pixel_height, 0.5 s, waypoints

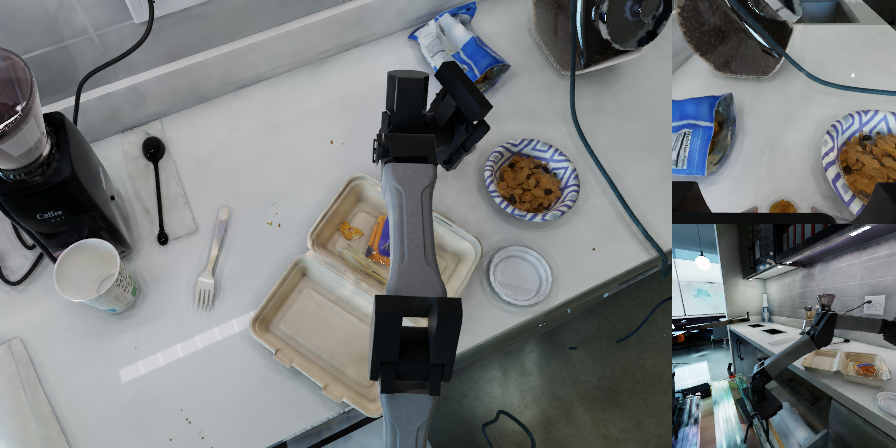R 209 739 490, 78 41 47, 51 4 -86, 46. Camera 776, 0 91 41, 100 0 0

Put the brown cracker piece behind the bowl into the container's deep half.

R459147011496499502501
